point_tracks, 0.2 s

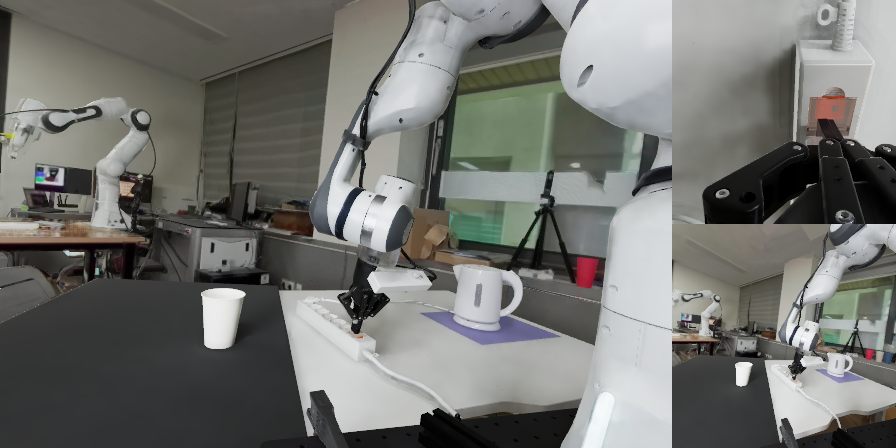R 46 233 749, -22 93 28, -87 -6 -49, 0. Camera 311, 10 -99 -4
0: (369.6, 279.8, 0.716)
1: (359.9, 326.6, 0.754)
2: (352.5, 327.3, 0.745)

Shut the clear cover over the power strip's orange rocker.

0: (380.8, 262.0, 0.713)
1: (377.0, 309.5, 0.760)
2: (355.5, 311.4, 0.729)
